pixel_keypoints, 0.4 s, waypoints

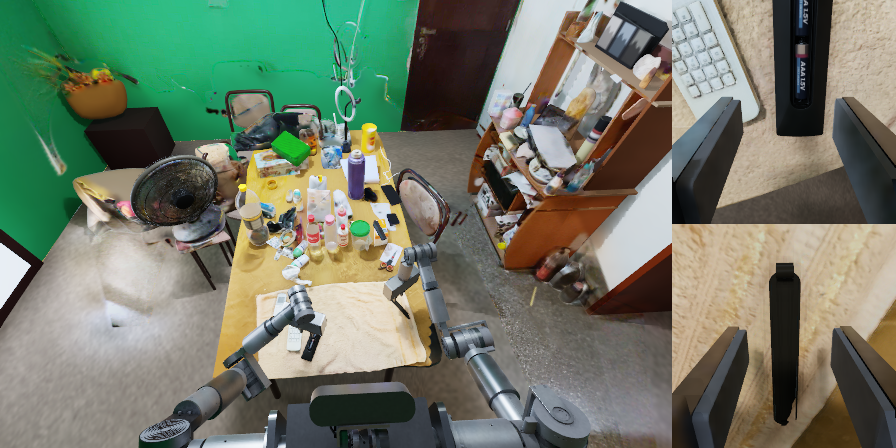R 258 302 1324, 1 65 76, 81 -45 37, 32. L -109 401 1174, 3 65 76, 94 24 -23, 34. Camera 1266, -2 -66 -75

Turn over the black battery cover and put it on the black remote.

R564592520555620517566608520 L468640500479665499463656501
